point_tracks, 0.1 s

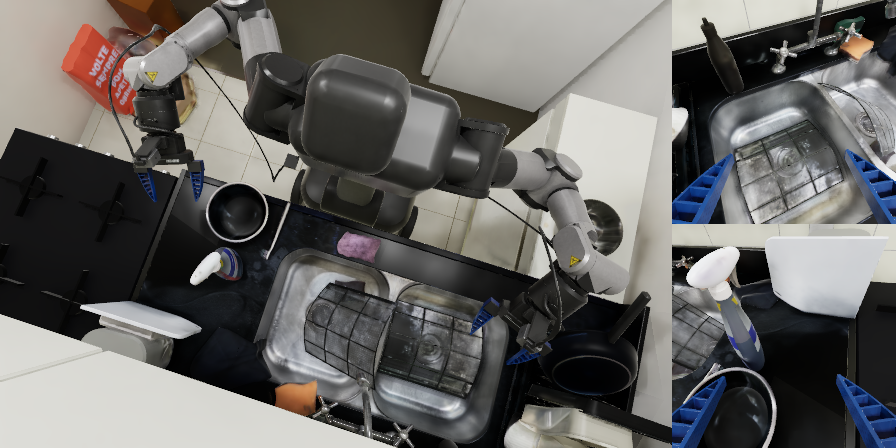R -397 -69 929, 4 92 38, -100 0 9, 102. L 366 281 877, -52 71 48, -77 -63 8, 102. Camera 1099, 0 -16 -99
0: (166.0, 147.6, 0.884)
1: (199.7, 195.8, 0.924)
2: (152.6, 196.2, 0.935)
10: (532.2, 314.0, 0.820)
11: (471.6, 327.2, 0.882)
12: (513.7, 361.5, 0.872)

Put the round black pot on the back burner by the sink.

0: (168.2, 146.2, 0.893)
1: (201.2, 194.3, 0.933)
2: (155.0, 194.0, 0.946)
